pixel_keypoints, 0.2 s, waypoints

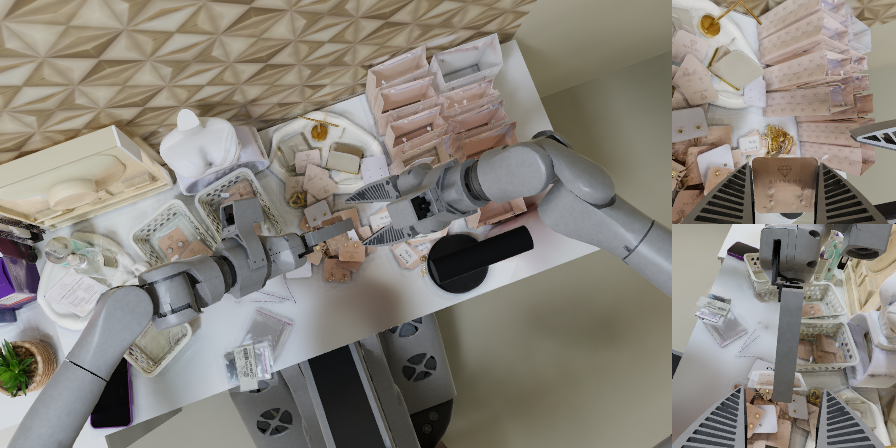R 42 -7 1159, -64 21 74, -38 -92 -7, 64. L -4 9 1209, 67 -25 70, 67 -21 -72, 56. Camera 1386, 0 -12 -99

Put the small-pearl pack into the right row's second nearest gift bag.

R573475515530538512510464512 L447537500512501502484514498
